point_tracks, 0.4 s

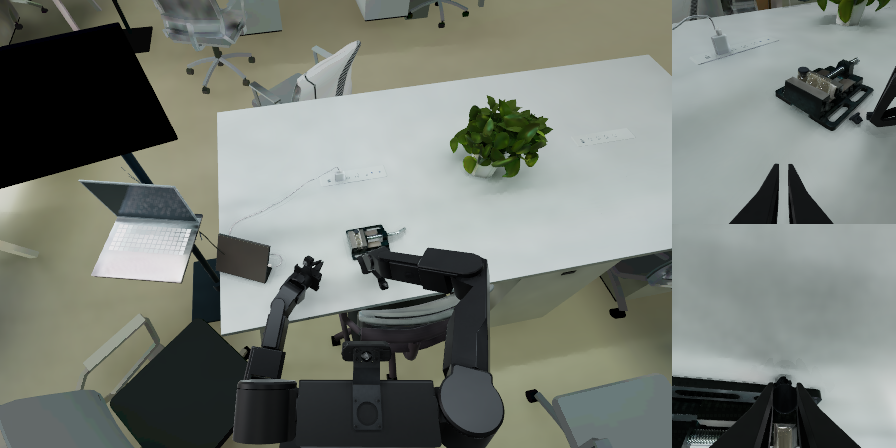R 120 150 1362, -13 24 96, -92 32 -20, 16. L -56 142 1315, 53 -51 68, 83 45 -31, 6. Camera 1257, -1 -55 -84
0: (375.7, 259.5, 1.247)
1: (372.6, 262.6, 1.366)
2: (363.8, 265.9, 1.359)
10: (300.5, 284.1, 1.234)
11: (323.4, 265.3, 1.311)
12: (317.4, 261.7, 1.319)

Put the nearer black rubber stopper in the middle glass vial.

0: (375.8, 261.2, 1.257)
1: (375.9, 263.2, 1.378)
2: (361.5, 268.7, 1.367)
10: (300.5, 284.1, 1.234)
11: (323.4, 265.4, 1.311)
12: (317.3, 261.7, 1.320)
